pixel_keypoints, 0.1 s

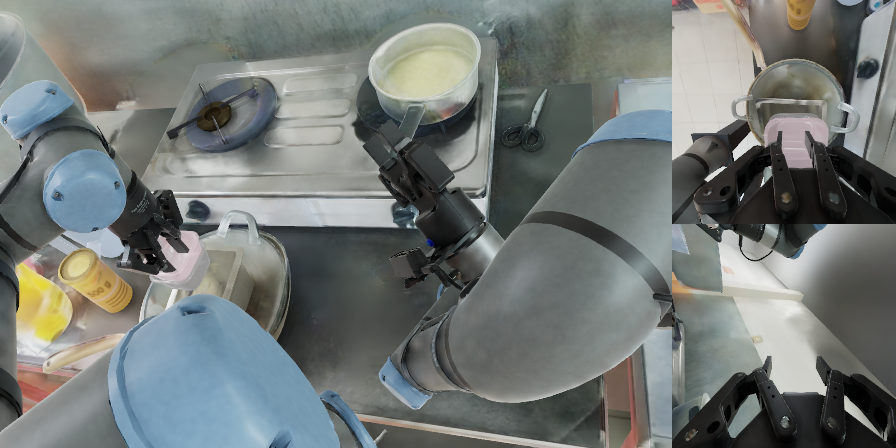R 53 -112 690, -65 -76 -3, 18 -12 -98, 69. L -247 54 832, 28 59 75, 23 -80 55, 36. Camera 843, -27 -55 -79

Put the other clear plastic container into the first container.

R602475500533383503552352497 L308500528356543527342593525
